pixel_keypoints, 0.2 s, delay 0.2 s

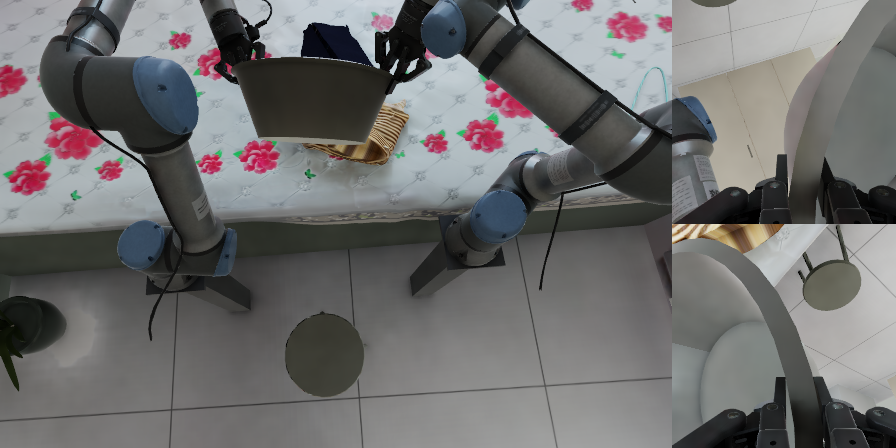R 105 -292 846, -35 67 65, 71 65 -28, 20. L -198 -318 947, 37 93 6, 90 -34 -28, 20. Camera 1106, -1 -32 -95

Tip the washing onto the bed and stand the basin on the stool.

R578230482546305488553314496 L395233481420306494413311489
